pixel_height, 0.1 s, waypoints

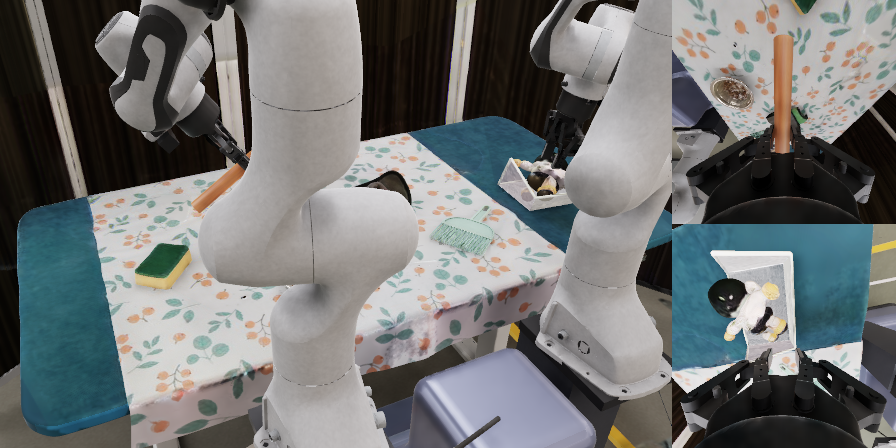R 486 613 1225, -19 98 2, 20 6 -98, 37. L -176 522 1032, 53 81 25, -43 0 90, 25. Camera 747, 0 54 84, 100 0 0

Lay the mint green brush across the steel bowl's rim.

R525167117499462496501 L234149246506497487476
